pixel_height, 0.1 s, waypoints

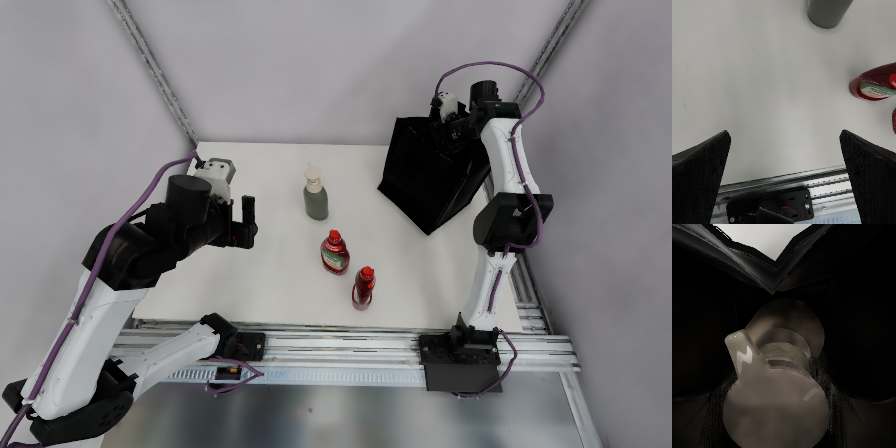R 295 639 638, -39 75 53, 82 2 58, 48. L -219 533 322, 14 63 76, 98 1 -19, 86. Camera 855, 0 86 52, 100 0 0

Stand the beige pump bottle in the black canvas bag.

R444157196493496500457 L233224323500500500500
